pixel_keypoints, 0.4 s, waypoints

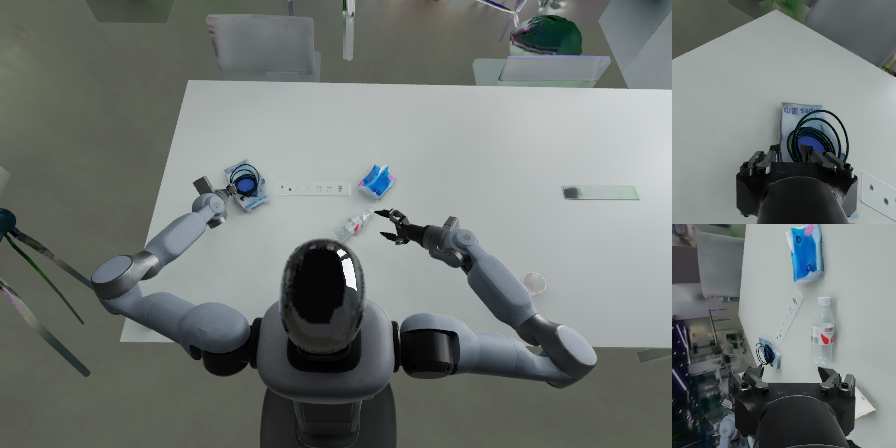R 137 -5 1303, -72 -23 66, 27 78 57, 84. L -402 -136 1529, -3 -30 96, 88 -45 -12, 30. Camera 1343, 0 -47 -88

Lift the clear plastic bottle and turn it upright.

R573511500539477498546518502 L400466455418453459401460460
